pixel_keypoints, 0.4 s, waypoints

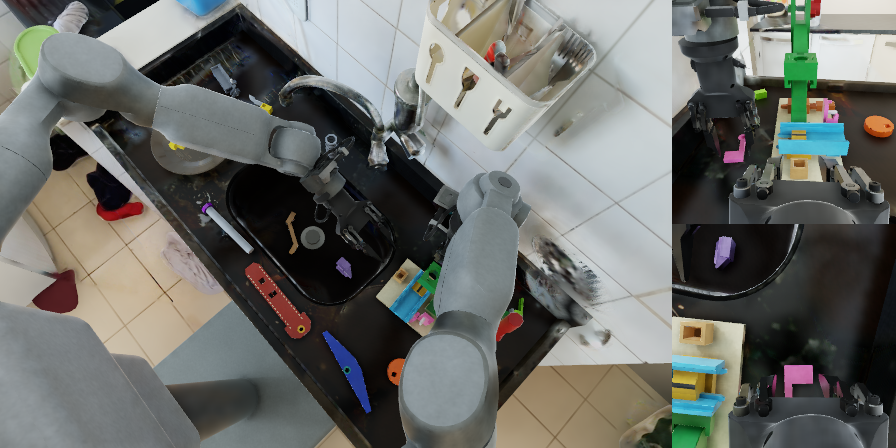R 250 65 937, 0 34 94, 56 -78 28, 51. L 105 59 853, 66 70 27, -65 72 -25, 42. Camera 1080, 0 -34 -94

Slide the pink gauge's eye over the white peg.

R621518504600558505613525503 L512482500539558499559523501
